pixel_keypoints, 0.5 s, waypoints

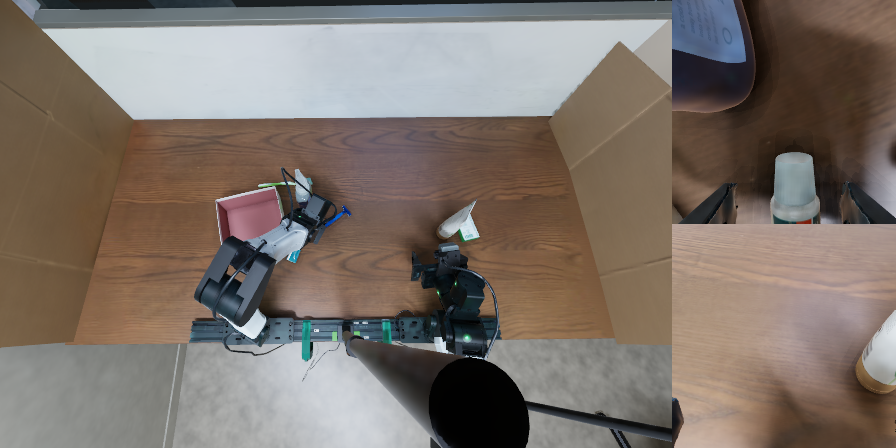R 268 83 798, -10 -65 75, 99 -14 2, 92. L -95 6 932, -9 -6 99, 88 46 11, 46. Camera 907, 0 -32 -95

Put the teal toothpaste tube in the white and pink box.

R611596500 L471508504474507501468502506
